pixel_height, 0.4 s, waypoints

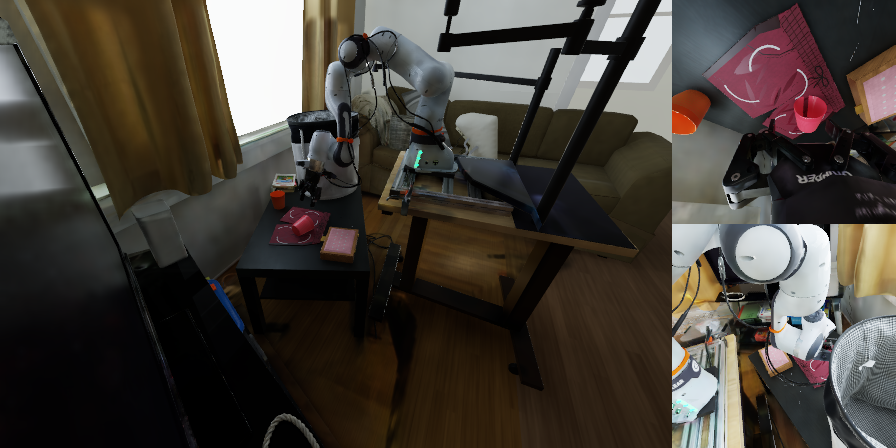R -144 624 1117, -24 94 -25, 64 -5 -77, 89. Camera 744, 0 55 83, 100 0 0

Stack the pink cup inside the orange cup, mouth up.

R311210105496488511500
